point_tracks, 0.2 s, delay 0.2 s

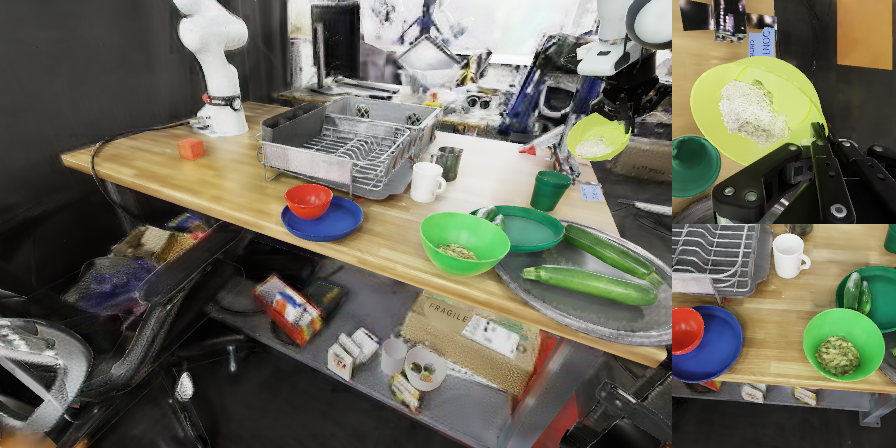R 638 -211 706, 49 69 54, 80 -9 -60, 4. Camera 404, 2 -84 -55
0: (629.6, 75.3, 0.641)
1: (622.0, 128.3, 0.713)
2: (637.0, 125.3, 0.698)

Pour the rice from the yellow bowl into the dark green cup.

0: (631.6, 74.5, 0.635)
1: (624.8, 127.8, 0.706)
2: (637.2, 125.3, 0.695)
